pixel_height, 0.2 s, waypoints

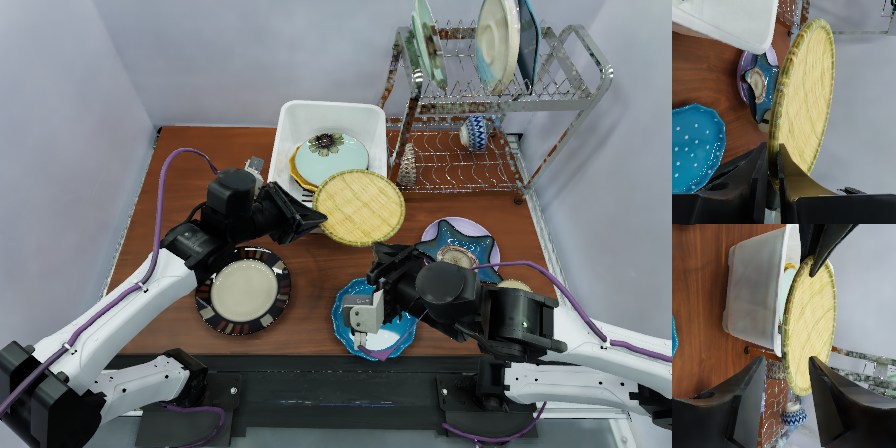R 82 580 289, -68 41 61, -10 -87 48, 35. L -20 606 386, 67 43 60, 44 -89 15, 7. Camera 875, 2 85 52, 100 -2 0

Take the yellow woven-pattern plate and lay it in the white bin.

R377257299501500501501 L318218265499499501493
